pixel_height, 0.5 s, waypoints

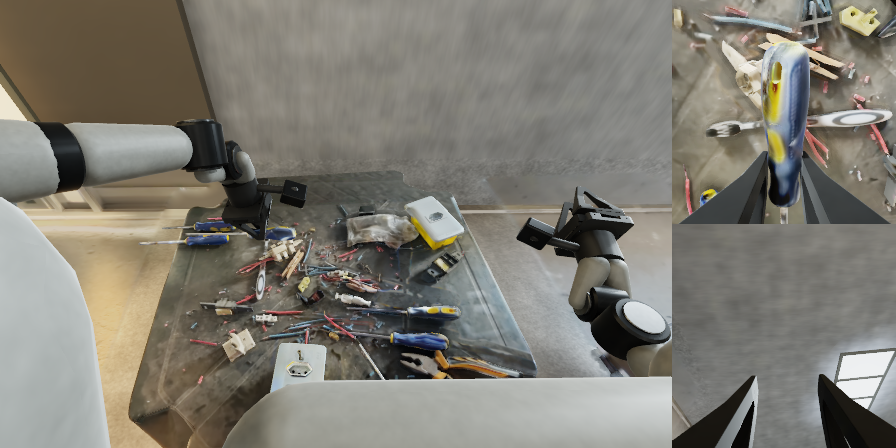R 424 397 439, 16 -10 98, 0 -99 -10, 38. L -151 479 441, 12 99 -1, -4 0 -100, 20. Base. Camera 567, 0 72 69, 100 1 0

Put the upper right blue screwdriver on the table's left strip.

R576200170500500500501 L194236067500495501480 B500500500
